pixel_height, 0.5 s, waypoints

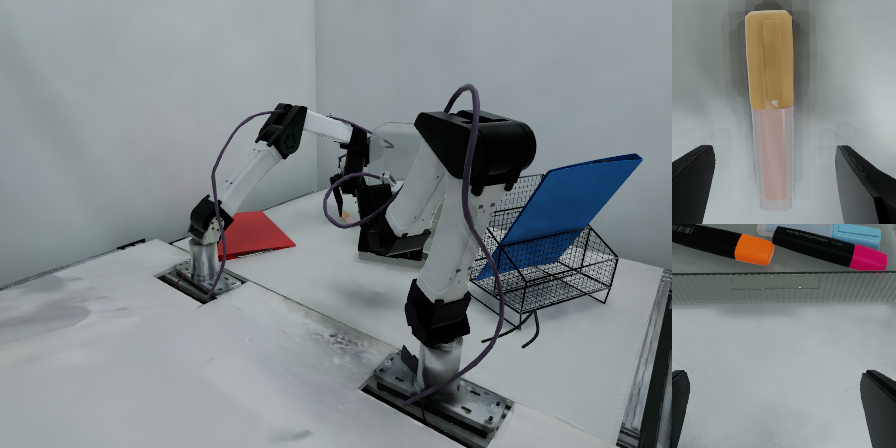R 133 404 896, 35 28 90, 93 0 -36, 83. L 46 475 1320, -11 92 38, 97 2 24, 58. Camera 516, 0 37 93, 100 0 0

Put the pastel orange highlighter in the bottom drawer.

R396245112500500500501 L350218014499500501501
